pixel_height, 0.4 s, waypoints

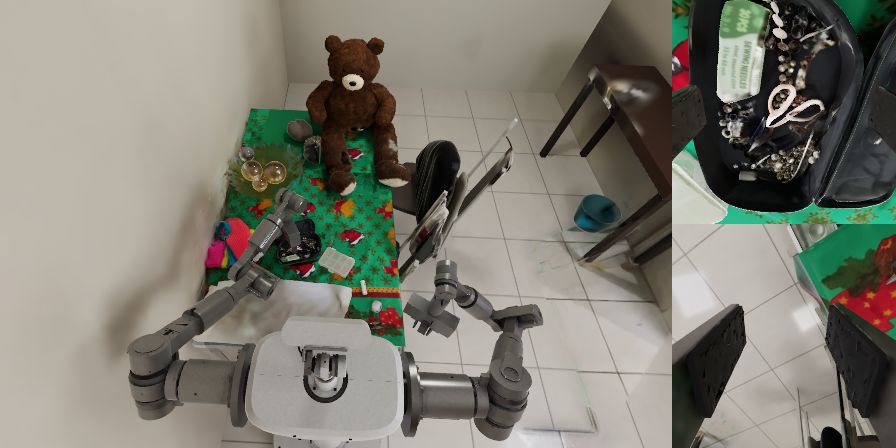R 324 1248 411, 0 100 1, -84 0 54, 44. L -178 1313 803, 0 100 -1, -46 1 89, 93. Camera 1395, 1 82 57, 100 -2 0

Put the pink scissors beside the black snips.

R421327148501500500501 L290243074500500500495
